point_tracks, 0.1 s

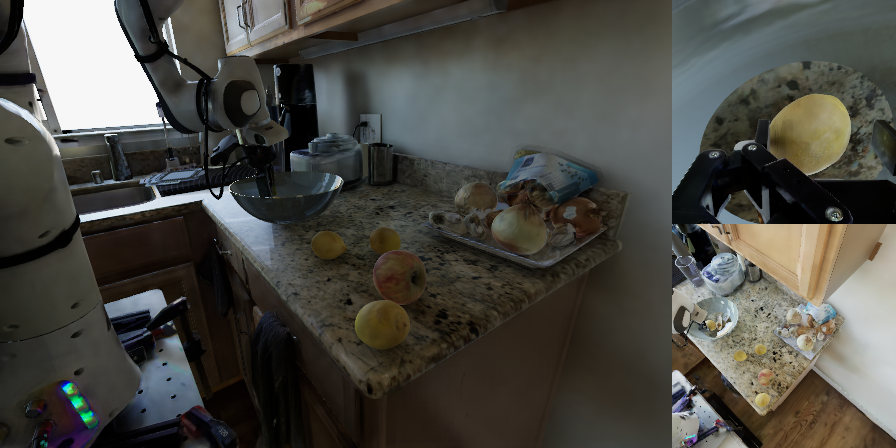R -170 -60 869, 12 84 53, -10 -52 85, 75. Camera 305, -4 -93 -37
0: (261.3, 158.9, 0.805)
1: (271.0, 210.1, 0.828)
2: (273.4, 193.5, 0.909)

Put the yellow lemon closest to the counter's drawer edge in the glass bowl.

0: (262.9, 137.2, 0.754)
1: (272.5, 192.8, 0.774)
2: (274.8, 177.4, 0.857)
